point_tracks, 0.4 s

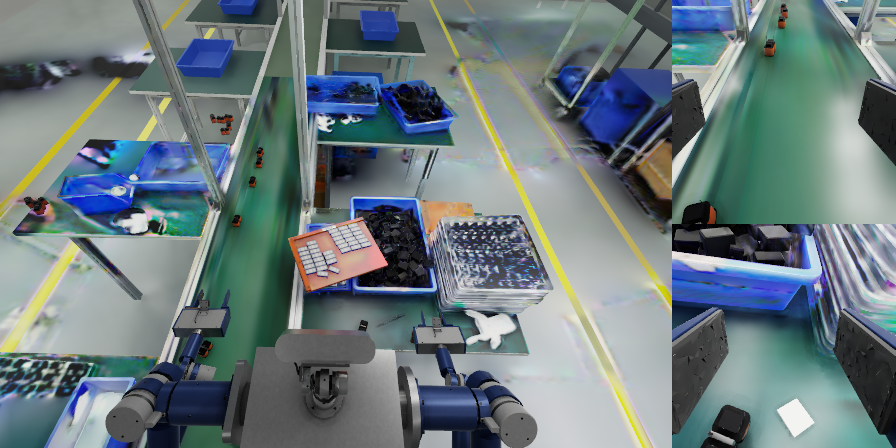R 352 338 1181, 9 -36 93, 99 -5 -12, 58. L -435 254 1150, -2 -51 86, 100 1 3, 86. Camera 1261, 3 -62 -78
0: (437.8, 337.7, 1.069)
1: (420.4, 315.6, 1.185)
2: (442.2, 315.2, 1.176)
10: (203.8, 320.3, 1.047)
11: (229.8, 294.5, 1.151)
12: (200.0, 294.5, 1.148)

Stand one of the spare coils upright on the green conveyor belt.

0: (419.1, 353.5, 1.066)
1: (406.9, 335.0, 1.190)
2: (427.9, 341.6, 1.177)
10: (203.8, 320.2, 1.047)
11: (229.8, 294.4, 1.151)
12: (200.0, 294.4, 1.148)
